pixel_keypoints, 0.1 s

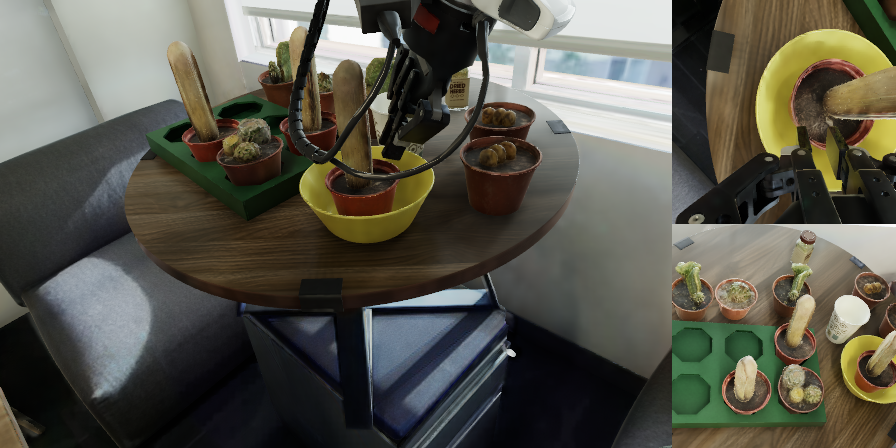R 64 -91 515, -28 65 71, -8 -75 66, 19. Camera 379, -11 -80 -59

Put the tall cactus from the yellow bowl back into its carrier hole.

R599261517552421511548383516
